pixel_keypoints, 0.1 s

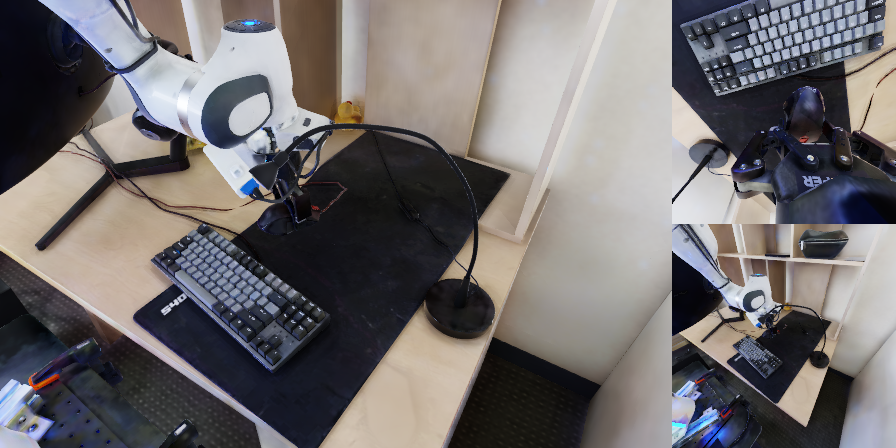R -84 -16 815, 8 71 70, -53 -56 63, 68. Camera 609, 0 -76 -65

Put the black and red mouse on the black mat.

R463432535482517544472494516
